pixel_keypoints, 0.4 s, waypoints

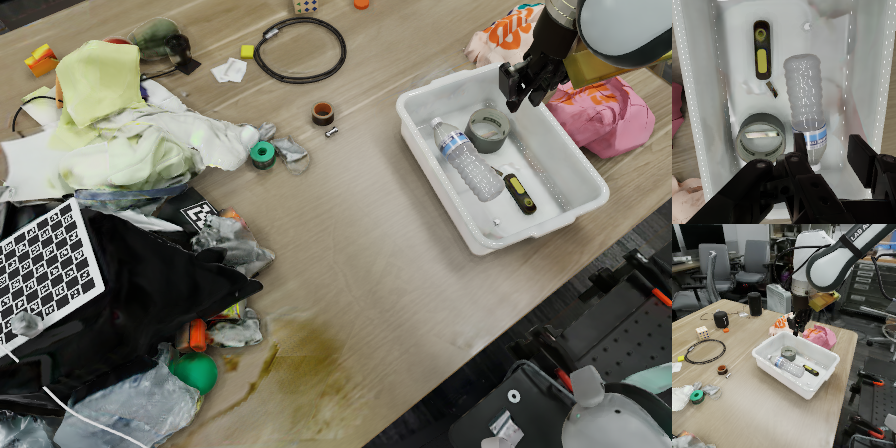R 285 -187 705, -2 44 90, -93 33 -18, 35. Camera 794, 0 -45 -89

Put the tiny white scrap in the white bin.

R720203503701295500672309502
